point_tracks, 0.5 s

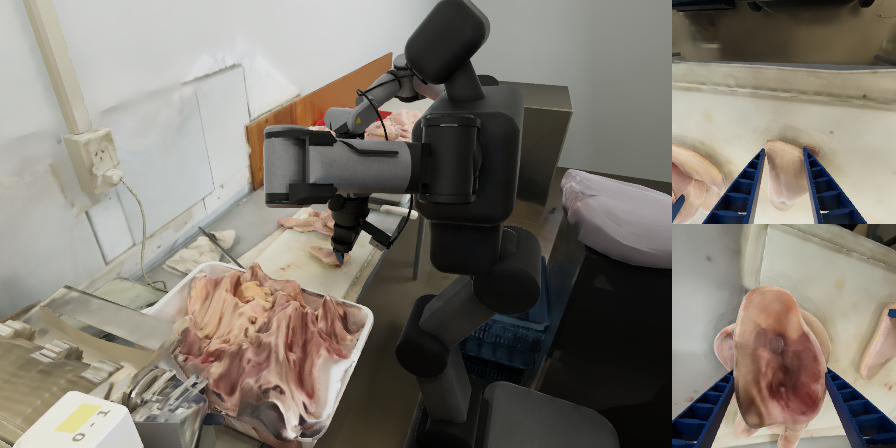R 15 -29 1249, -4 95 31, -20 29 -93, 81. L 21 84 1105, -1 70 71, -36 66 -66, 37. Camera 677, 0 -86 -52
0: (342.4, 175.3, 1.212)
1: (343.9, 210.1, 1.295)
2: (337.5, 219.0, 1.202)
10: (345.3, 223.8, 1.020)
11: (340.1, 262.8, 1.086)
12: (347.6, 247.8, 1.124)

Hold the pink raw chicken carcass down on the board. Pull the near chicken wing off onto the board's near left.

0: (340.9, 176.7, 1.197)
1: (340.7, 213.7, 1.261)
2: (333.6, 218.5, 1.206)
10: (341.0, 228.0, 1.000)
11: (338.7, 262.5, 1.079)
12: (341.5, 257.1, 1.092)
